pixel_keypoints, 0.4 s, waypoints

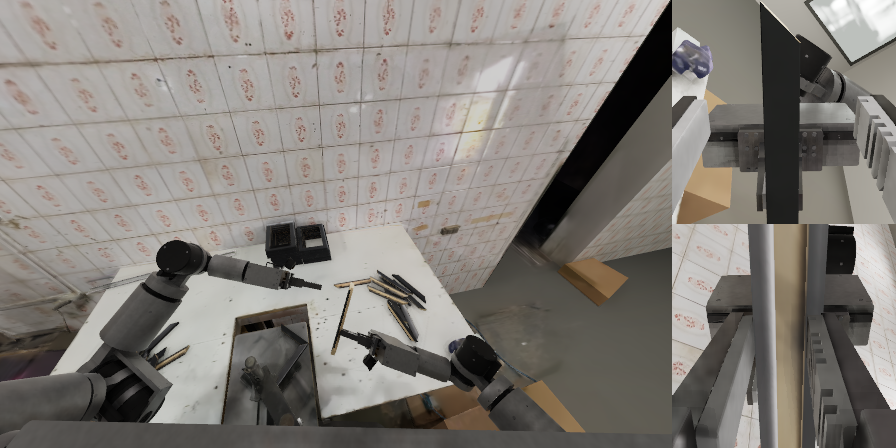R 21 256 537, -94 -34 0, 9 -24 -97, 15. L -48 151 554, 98 21 4, 9 -23 -97, 42. Base. Camera 793, -2 -77 -64

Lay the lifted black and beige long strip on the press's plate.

R556688500508661487510664514 L461595496511611489507608502
